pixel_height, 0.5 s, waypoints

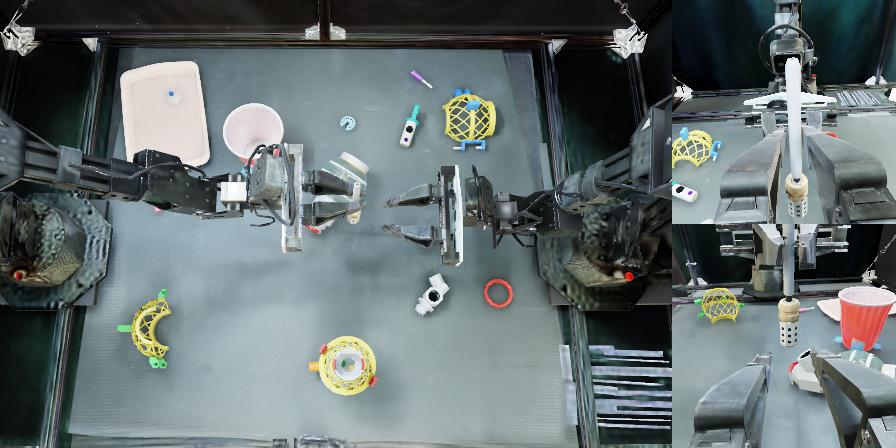R 86 796 236, -100 0 1, 1 1 100, 27. L 38 725 239, 100 0 0, 0 -2 -100, 5. Camera 934, 1 96 27, 100 -1 0

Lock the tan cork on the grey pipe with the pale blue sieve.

R383212143504501499520 L341205208500499500495
